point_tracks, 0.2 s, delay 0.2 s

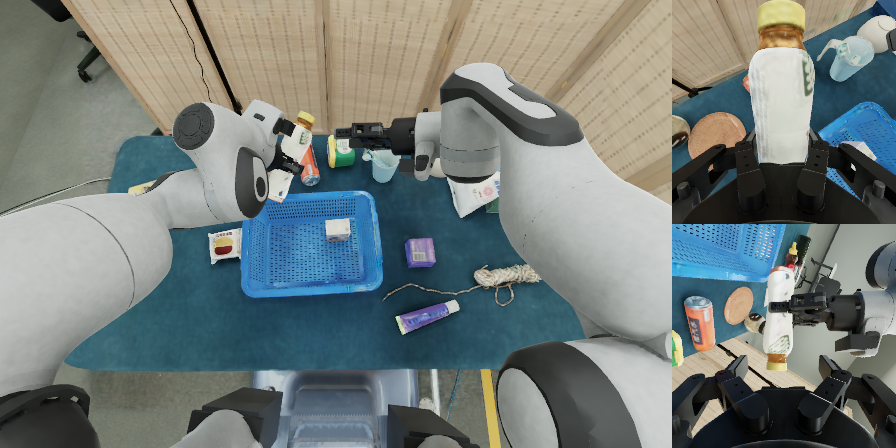R 19 -186 682, -93 -6 37, -37 2 -93, 85. L -118 -147 749, 25 -3 97, 86 46 -20, 51. Camera 858, -1 -36 -93
0: (399.7, 136.9, 0.638)
1: (352.6, 144.2, 0.731)
2: (336.0, 133.1, 0.633)
10: (263.5, 153.6, 0.632)
11: (299.5, 169.1, 0.741)
12: (274.9, 156.7, 0.756)

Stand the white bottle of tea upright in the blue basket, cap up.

0: (393.3, 136.4, 0.643)
1: (347.3, 143.4, 0.735)
2: (330.1, 132.2, 0.638)
10: (262.8, 156.0, 0.623)
11: (293.9, 166.7, 0.734)
12: (283.1, 160.5, 0.741)
